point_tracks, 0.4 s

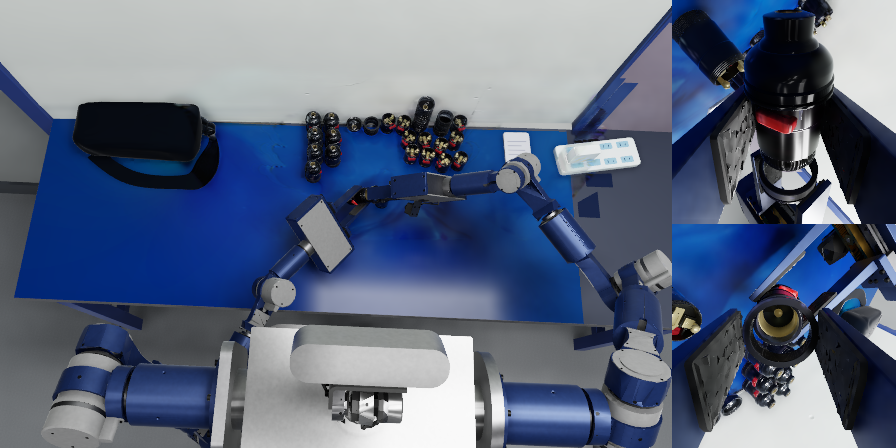R 96 -66 1238, -74 5 67, -67 -3 -74, 39. L 52 -61 1277, 65 -64 41, -47 -76 -45, 35. Camera 1297, 1 -30 -95
0: (425.5, 189.0, 1.157)
1: (387.6, 195.2, 1.260)
2: (371.0, 193.3, 1.216)
10: (324.0, 231.3, 1.228)
11: (353.5, 187.8, 1.264)
12: (364.2, 206.7, 1.289)

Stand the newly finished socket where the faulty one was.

0: (423.1, 188.6, 1.163)
1: (384.9, 194.6, 1.264)
2: (369.7, 192.9, 1.224)
10: (324.0, 231.3, 1.228)
11: (356.9, 193.8, 1.272)
12: (360.9, 200.8, 1.281)
